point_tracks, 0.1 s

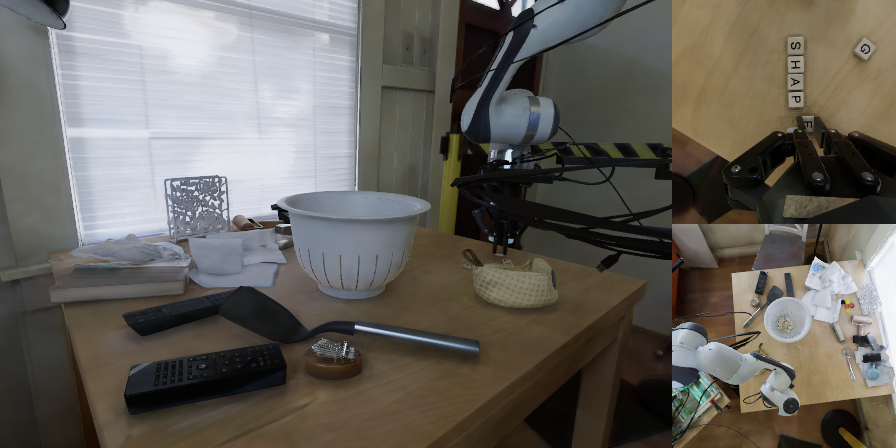R 373 56 897, -7 100 6, -96 -9 27, 17. Camera 275, 1 -97 -23
0: (504.7, 195.8, 0.889)
1: (508.3, 249.3, 0.892)
2: (490.9, 247.7, 0.902)

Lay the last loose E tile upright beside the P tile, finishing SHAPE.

0: (508.0, 195.3, 0.885)
1: (508.4, 248.7, 0.889)
2: (498.9, 248.0, 0.894)
